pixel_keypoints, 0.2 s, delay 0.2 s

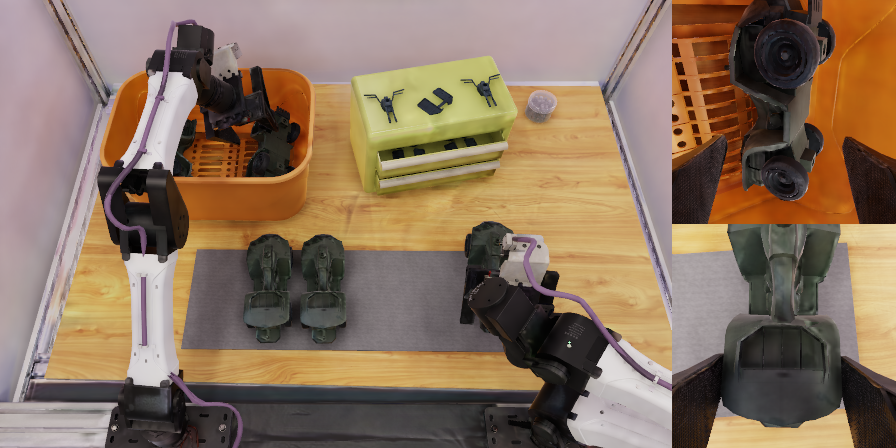R 265 120 924, 7 -41 91, 100 7 -5, 78. L -157 -180 1083, 44 10 89, 89 -22 -41, 84. Camera 969, -1 -51 -86

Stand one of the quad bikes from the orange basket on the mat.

R676675500637608501687614500 L380335500443348499396372501
